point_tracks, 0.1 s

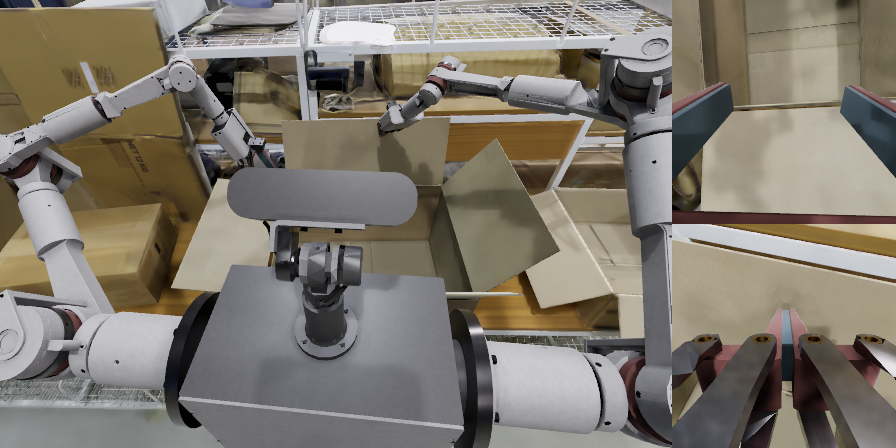R 139 -274 1034, -18 -1 98, 96 -21 18, 0. L -172 -113 891, 41 61 68, -9 77 -63, 77. Base. Head 0 47. Camera 981, -3 -71 -70
0: (396.8, 120.8, 0.916)
1: (379.3, 132.7, 1.032)
2: (385.6, 131.6, 1.036)
10: (241.3, 144.6, 0.810)
11: (265.1, 193.6, 0.860)
12: (273.1, 167.6, 0.922)
base: (0.000, 0.000, 0.000)
head: (0.000, 0.819)

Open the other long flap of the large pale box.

0: (395.6, 120.2, 0.926)
1: (378.8, 131.7, 1.042)
2: (385.1, 130.7, 1.045)
10: (241.3, 144.6, 0.810)
11: (265.0, 193.8, 0.860)
12: (273.1, 167.6, 0.923)
head: (0.000, 0.817)
